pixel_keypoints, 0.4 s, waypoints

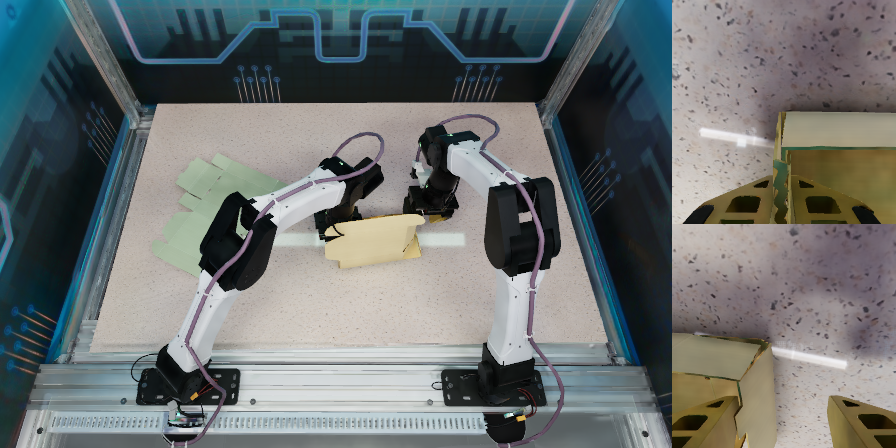R 202 -11 1053, -15 56 81, 98 -5 21, 44. L 1 30 1039, -6 46 89, 99 -11 12, 6. Camera 946, 0 -50 -86

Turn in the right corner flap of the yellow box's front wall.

R611453511582501509609498510 L504483500505519500497520501
